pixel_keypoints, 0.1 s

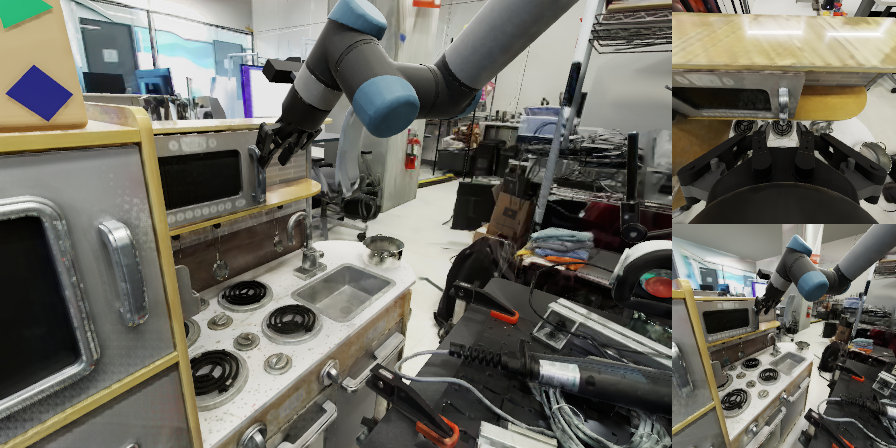R -118 -126 646, -53 55 65, 63 -26 73, 43. Camera 473, 3 -94 -35

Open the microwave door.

R453353556412416550438410553
